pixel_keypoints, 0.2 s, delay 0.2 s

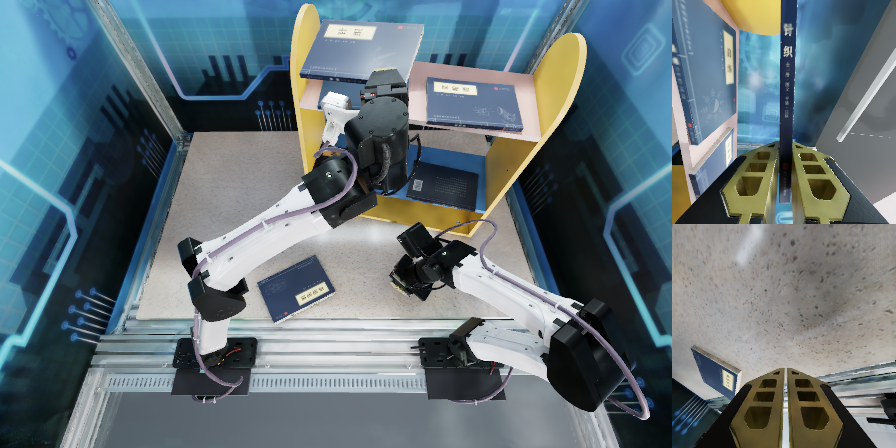R 162 161 819, -29 40 87, 74 67 -6, 0. L 81 -234 503, 6 -91 41, -19 -41 -89, 9. Camera 849, -1 -50 -86

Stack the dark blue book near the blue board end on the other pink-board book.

R545576494524580502529588503 L556403675552325686550337664
